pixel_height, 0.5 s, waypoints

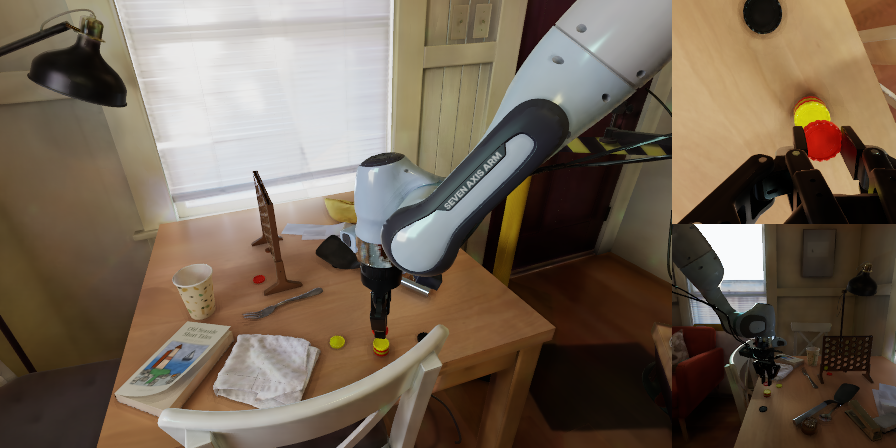R 61 516 528, 0 100 0, -20 0 -98, 31. Camera 584, -3 47 88, 100 6 0

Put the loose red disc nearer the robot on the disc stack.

R383336042500500500469
